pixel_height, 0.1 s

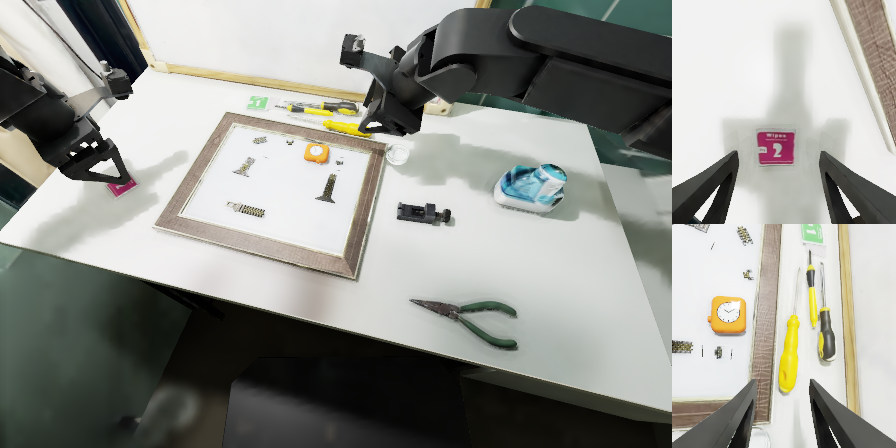R 50 328 383, -51 79 34, 20 -27 94, 42. L -340 350 300, 11 99 10, 70 -1 -71, 62. Base. Camera 393, 0 87 49, 100 0 0

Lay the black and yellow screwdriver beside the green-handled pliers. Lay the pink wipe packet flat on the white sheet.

R359107064501500496499 L112166043500500500501 B500500500
